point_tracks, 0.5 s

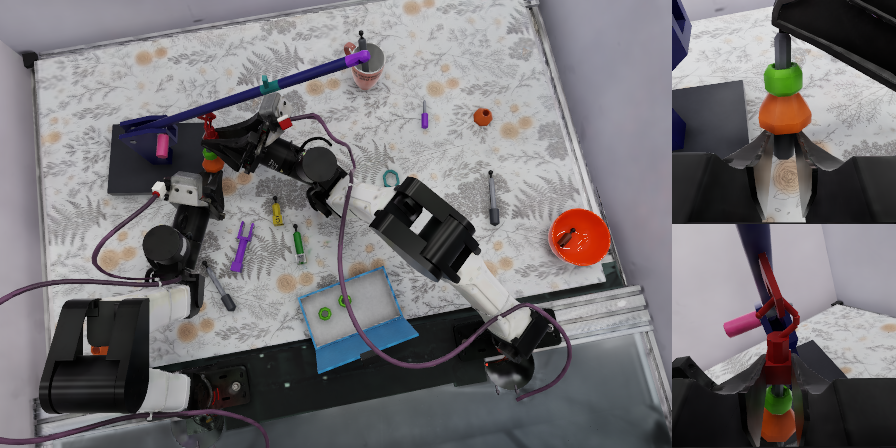R -219 -153 764, -88 -37 -29, 20 -85 48, 18. L -236 -99 834, 19 -94 27, 98 18 -5, 17. Camera 883, 0 -18 -98
0: (274.1, 165.1, 0.799)
1: (207.2, 145.4, 0.754)
2: (214.6, 128.8, 0.773)
10: (195.7, 231.8, 0.802)
11: (222.2, 174.0, 0.833)
12: (203.3, 170.6, 0.835)

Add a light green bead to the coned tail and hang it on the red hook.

0: (274.2, 164.9, 0.799)
1: (209.1, 141.2, 0.759)
2: (213.0, 132.5, 0.769)
10: (195.0, 230.7, 0.801)
11: (219.8, 172.8, 0.832)
12: (209.8, 170.5, 0.833)
